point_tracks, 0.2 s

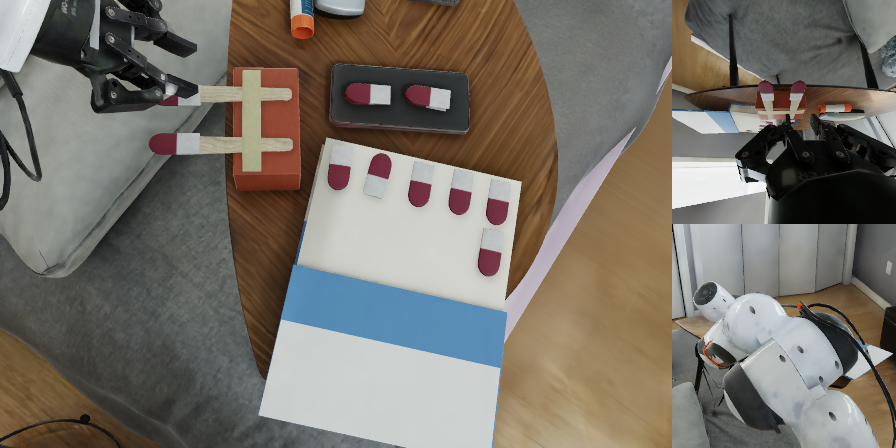R -149 -152 603, 61 14 78, -7 -97 23, 40. Camera 629, 3 -27 -96
0: (66.5, 19.3, 0.509)
1: (183.6, 96.7, 0.596)
2: (182.7, 40.5, 0.609)

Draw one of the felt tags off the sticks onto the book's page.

0: (70.0, 22.0, 0.516)
1: (183.7, 101.8, 0.602)
2: (184.8, 47.0, 0.617)
